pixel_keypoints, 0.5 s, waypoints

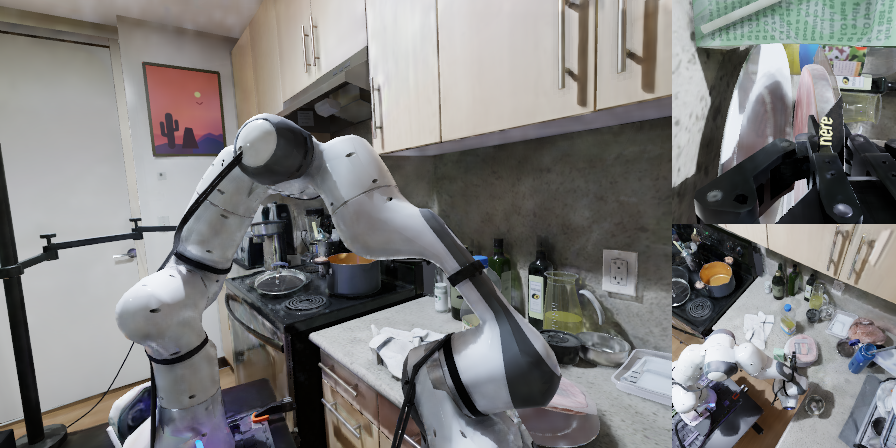R 313 309 621, 51 12 85, 6 -99 10, 11. Camera 465, -7 -99 -10

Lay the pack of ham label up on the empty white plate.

R657776499663751499663735497
